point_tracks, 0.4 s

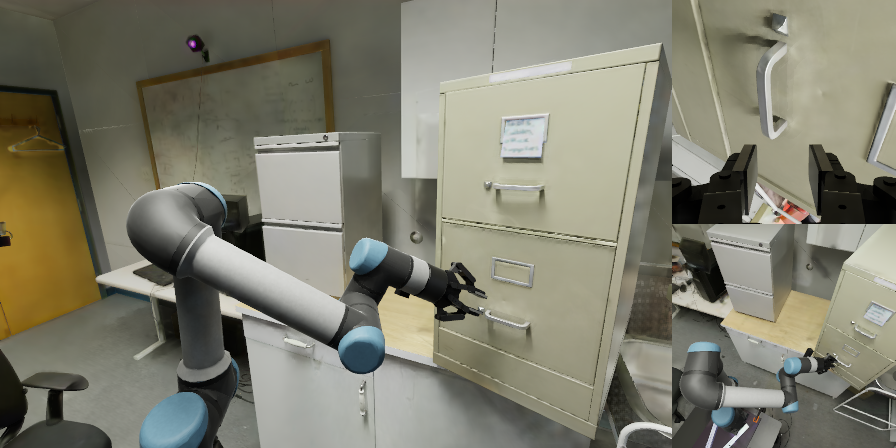R 311 174 724, 89 39 25, 35 -92 17, 29. Camera 645, -5 -97 -24
0: (431.9, 283.9, 0.694)
1: (472.7, 313.1, 0.720)
2: (478.9, 291.8, 0.728)

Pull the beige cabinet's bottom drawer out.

0: (429.4, 291.8, 0.700)
1: (469.6, 321.4, 0.725)
2: (476.0, 300.3, 0.734)
